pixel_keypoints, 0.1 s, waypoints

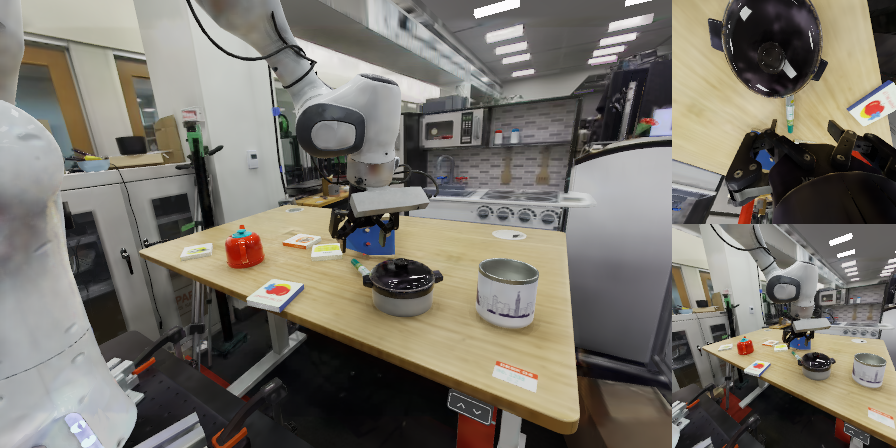R 60 55 650, -3 84 54, -96 12 -24, 89. Camera 331, -8 -96 -28

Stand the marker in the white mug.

R535474519551535522507548520
